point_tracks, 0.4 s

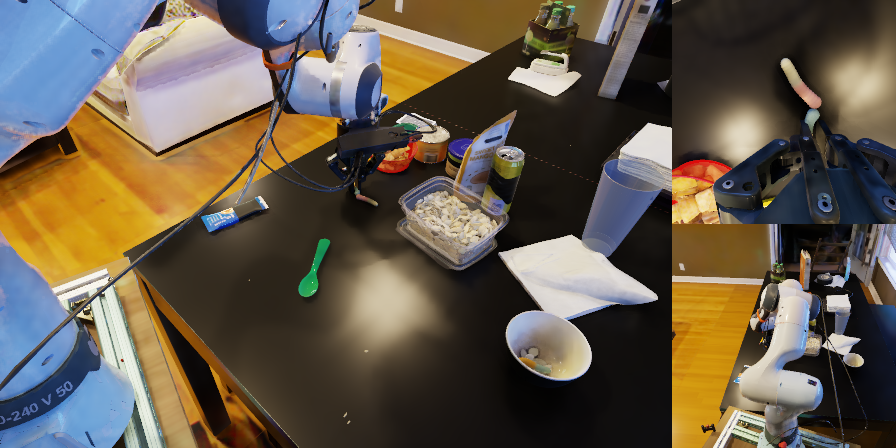R 43 -86 1011, 2 75 66, -96 19 -19, 12. Camera 623, -1 -75 -67
0: (356.0, 139.3, 0.931)
1: (362.0, 184.7, 1.014)
2: (348.4, 187.2, 1.008)

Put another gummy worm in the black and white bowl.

0: (355.9, 113.0, 0.873)
1: (359.7, 163.9, 0.955)
2: (350.7, 165.4, 0.951)
